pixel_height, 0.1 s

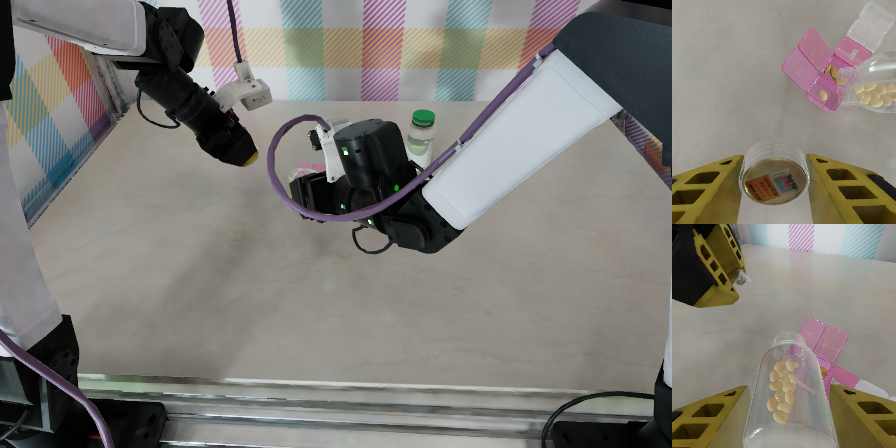R -34 392 500, -50 39 77, 85 7 51, 48. L -153 384 581, 49 83 26, 48 -1 -88, 38. Camera 479, -1 69 72, 100 1 0

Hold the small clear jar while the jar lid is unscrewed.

R319186083500500499490 L246151094500500500495
